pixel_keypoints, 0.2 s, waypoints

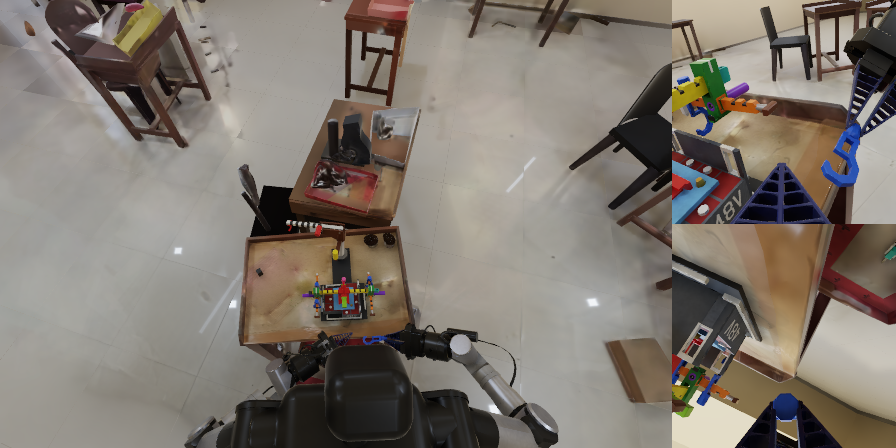R 192 432 1190, -77 5 64, 4 100 -3, 14. L 52 404 1151, 84 -44 33, 54 78 -33, 0. Camera 1338, -2 -50 -87

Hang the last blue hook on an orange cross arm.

R585679495553660483554668488 L486693500516669499513662499
